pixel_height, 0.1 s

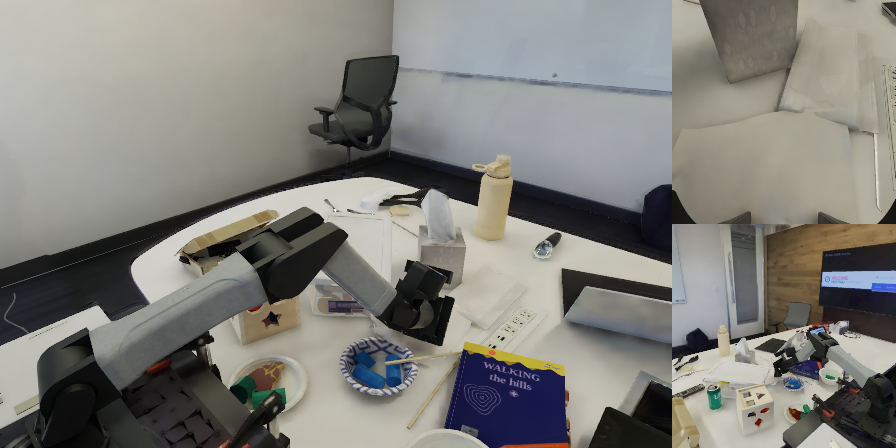R 182 639 738, 42 58 70, 86 0 -51, 58. Camera 656, -1 45 90, 100 2 0

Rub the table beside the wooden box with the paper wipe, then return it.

R423336010499501502499
